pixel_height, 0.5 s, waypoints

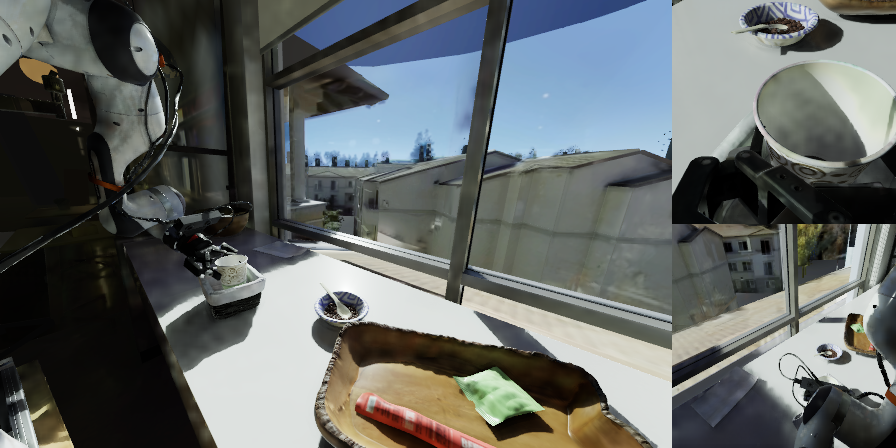R -307 288 594, 86 46 -24, -28 2 -96, 83. Camera 388, 0 22 97, 100 -2 0

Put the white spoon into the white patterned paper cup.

R232272097497503502504
